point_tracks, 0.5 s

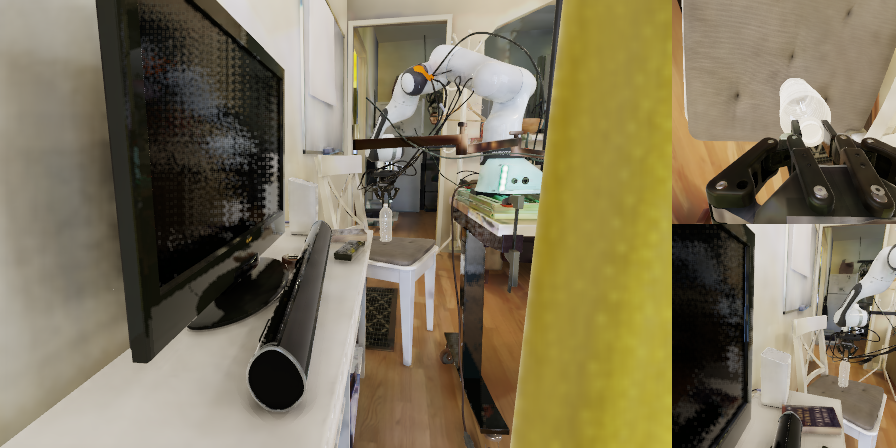R 255 -98 1803, 2 98 17, -94 -4 35, 26. Camera 319, 0 -98 -21
0: (386.1, 181.1, 1.782)
1: (390.6, 204.9, 1.795)
2: (381.6, 204.7, 1.811)

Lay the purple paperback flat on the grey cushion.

0: (386.3, 181.2, 1.782)
1: (394.1, 205.0, 1.788)
2: (378.5, 204.7, 1.816)
